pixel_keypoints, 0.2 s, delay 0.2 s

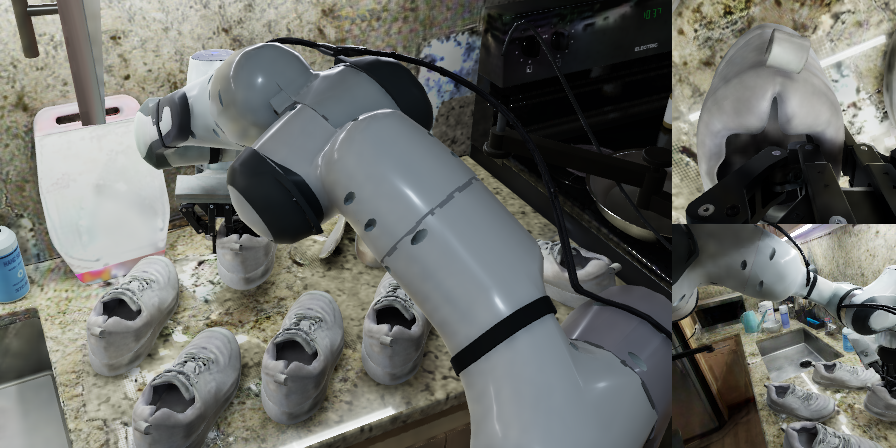R -195 36 1346, -6 83 56, -100 -2 -7, 19. Camera 883, 0 -82 -57

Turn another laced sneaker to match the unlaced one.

R381461515389549514378546517
